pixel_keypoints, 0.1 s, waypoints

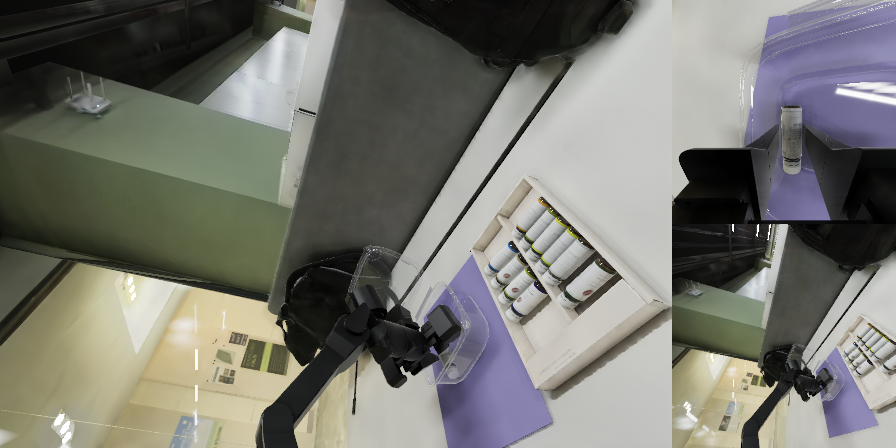R 214 265 647, 75 38 54, 60 -73 -32, 27. Camera 390, -96 -25 -13

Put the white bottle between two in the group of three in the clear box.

R549669485580696489598673485
